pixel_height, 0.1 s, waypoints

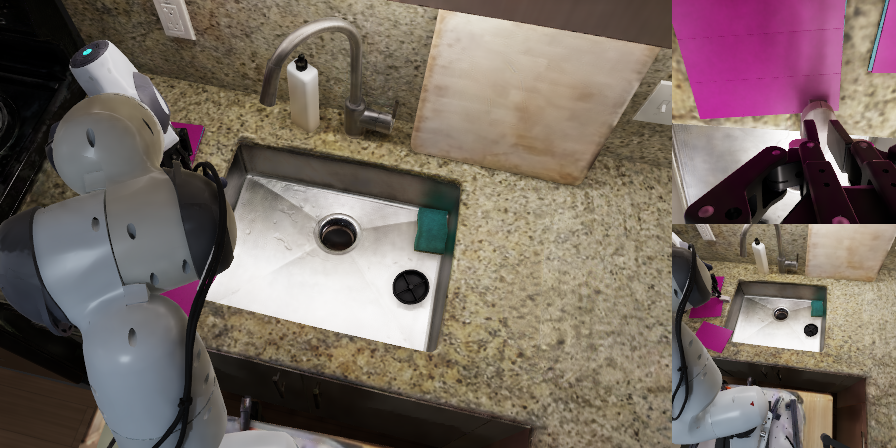R -305 962 606, 22 97 -4, 15 1 99, 11. Camera 1023, 0 89 46, 100 0 0

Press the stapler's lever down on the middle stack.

R190179052500500499501
